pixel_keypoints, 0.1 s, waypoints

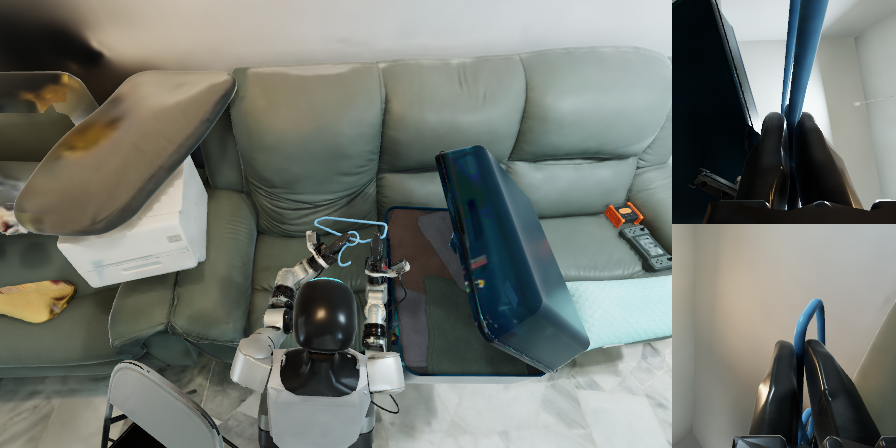R 114 35 1059, 1 -99 -14, 20 -13 97, 6. L 33 38 1087, 78 -63 -4, -30 -32 -90, 6. Camera 1846, -1 -54 -84

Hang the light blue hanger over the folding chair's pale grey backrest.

R540582500540520504541518496 L479559501510519504512522497
